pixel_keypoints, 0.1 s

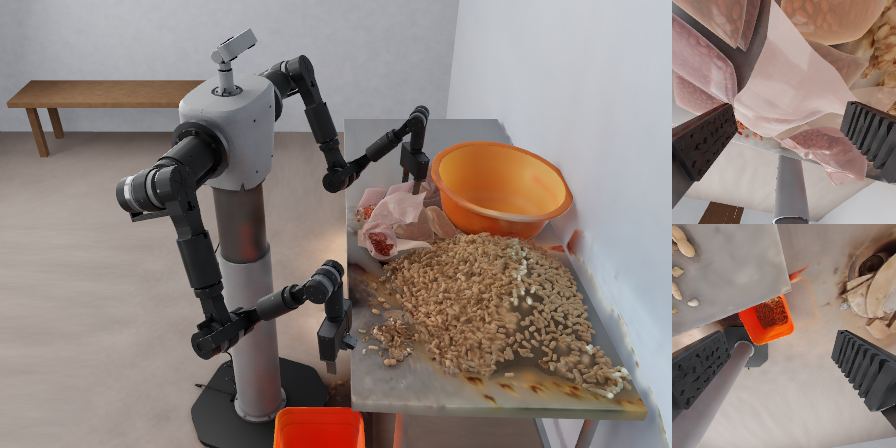R 3 346 1584, 4 83 55, -33 53 -78, 80. L 272 -141 2229, -5 82 58, 35 56 -76, 80. Camera 1314, 0 -83 -56

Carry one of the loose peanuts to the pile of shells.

R499646501509677502497718502 L578400498579454498568433498
